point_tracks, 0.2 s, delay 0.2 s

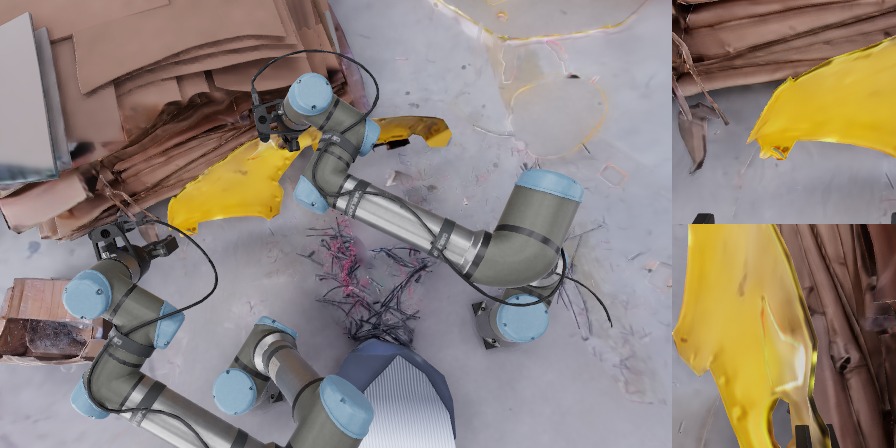R -137 -232 1109, -32 3 95, -24 -97 -5, 8. L -429 46 1029, -4 -26 96, 96 -26 -3, 88. Camera 1387, -10 -24 -96
0: (292.5, 120.1, 0.996)
1: (283.2, 137.6, 1.110)
2: (280.5, 126.9, 1.109)
10: (132.0, 261.5, 0.914)
11: (174.8, 237.7, 1.027)
12: (131.1, 249.7, 1.031)

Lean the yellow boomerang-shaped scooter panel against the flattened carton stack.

0: (285.4, 120.8, 1.003)
1: (277.1, 137.3, 1.117)
2: (275.2, 129.5, 1.117)
10: (132.0, 261.5, 0.913)
11: (174.8, 237.7, 1.027)
12: (131.1, 249.7, 1.031)
